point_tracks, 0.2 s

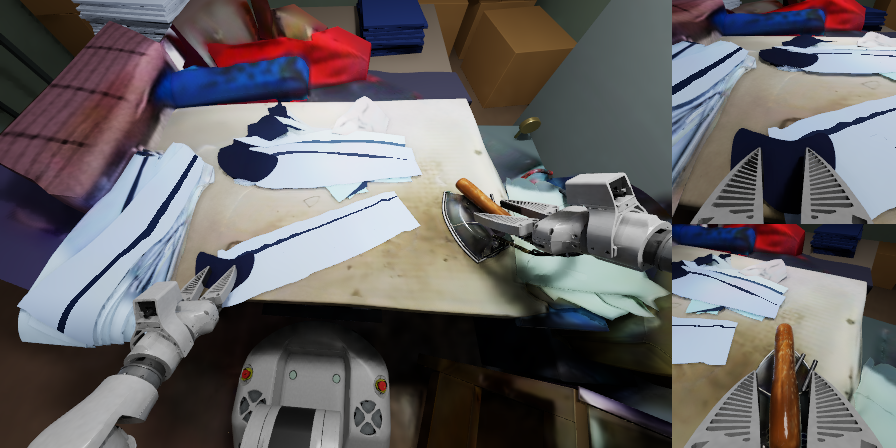R 364 -30 526, -28 -25 93, 90 -40 16, 68. L -285 119 559, 0 -42 91, 100 -5 -2, 55. Camera 561, -4 -44 -90
0: (554.0, 223.9, 0.414)
1: (478.3, 218.6, 0.518)
2: (508.3, 203.7, 0.533)
10: (192.1, 309.2, 0.450)
11: (235.1, 271.6, 0.559)
12: (205.2, 273.0, 0.560)

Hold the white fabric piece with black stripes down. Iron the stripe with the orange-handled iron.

0: (552.9, 223.3, 0.416)
1: (485.2, 214.1, 0.524)
2: (500.6, 206.5, 0.531)
10: (193.2, 309.0, 0.454)
11: (236.0, 271.6, 0.562)
12: (205.8, 273.0, 0.563)
